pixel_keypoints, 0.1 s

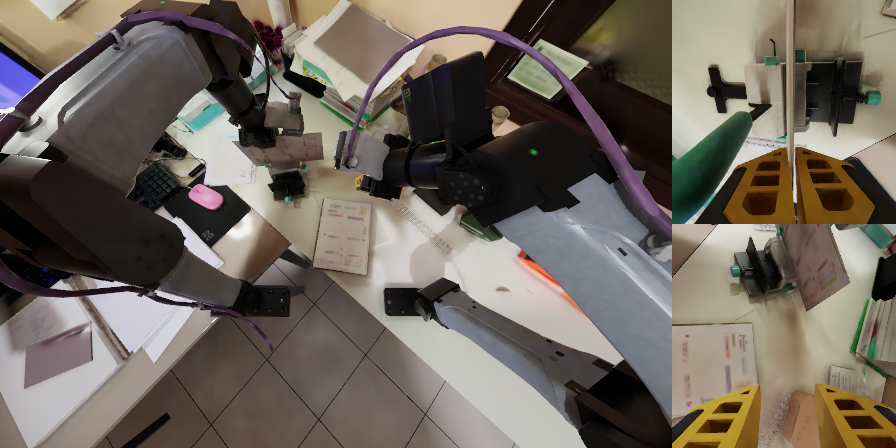R 54 -107 377, -47 -21 86, 22 -97 -12, 31. L -161 -206 465, 8 8 99, 12 99 -9, 1. Camera 561, 0 -29 -96

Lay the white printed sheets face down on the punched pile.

R575416500524437499530403501 L404315453434375466433367464
